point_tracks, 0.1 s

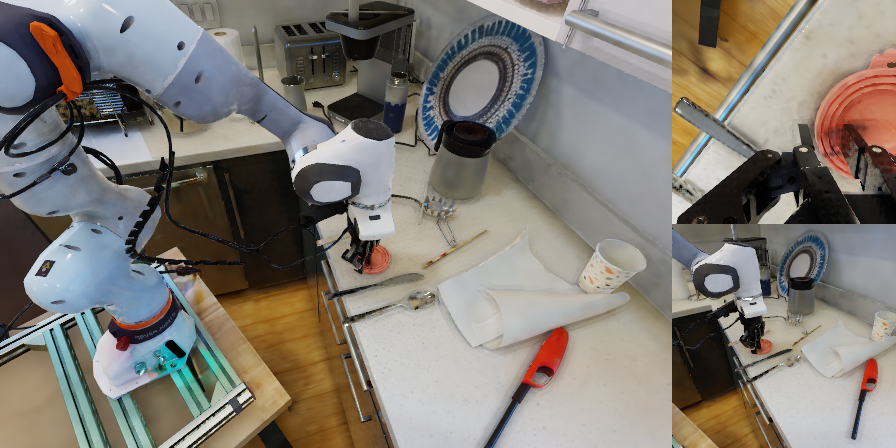R 61 91 803, 1 71 71, 59 -58 57, 28. Camera 658, 0 -71 -71
0: (365.3, 226.9, 0.718)
1: (356.9, 270.7, 0.789)
2: (368.3, 257.3, 0.816)

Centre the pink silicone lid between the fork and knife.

0: (366.2, 206.2, 0.679)
1: (351.6, 260.3, 0.739)
2: (373.5, 235.2, 0.790)
